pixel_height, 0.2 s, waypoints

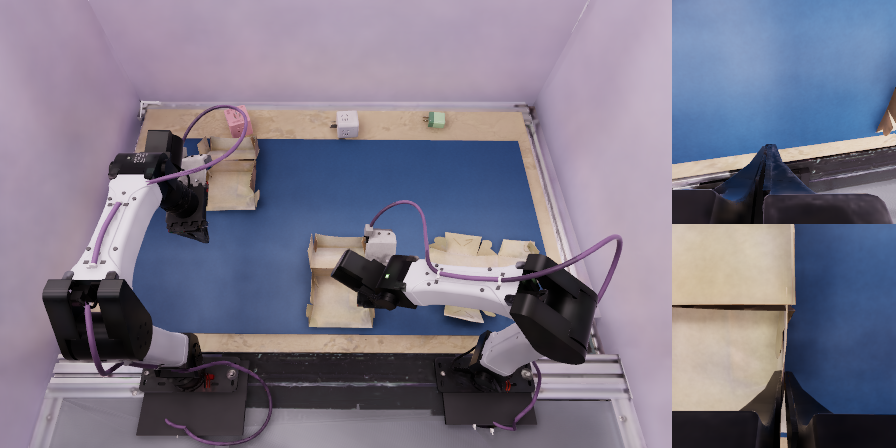R 79 919 330, -4 87 49, 100 5 -2, 2. L -269 800 415, 17 97 20, 99 -17 -1, 0. Camera 959, 0 88 48, 100 0 0

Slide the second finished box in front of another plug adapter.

R377251050501502500498 L205235160499500500500
